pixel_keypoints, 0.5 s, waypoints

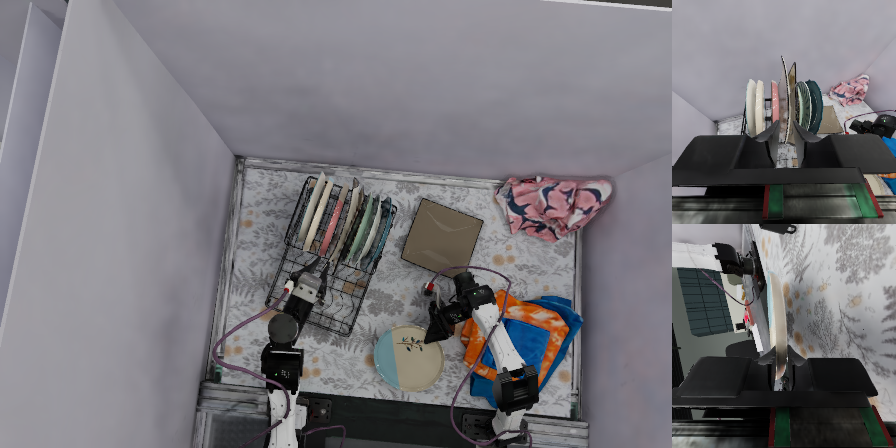R 270 337 1396, -80 44 40, 30 -27 91, 13. L -32 89 1076, 42 -87 26, 91 40 -14, 21. Camera 1533, 0 -15 -99

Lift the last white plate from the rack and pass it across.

R627646499589671504591666496 L463629507493564511480556510
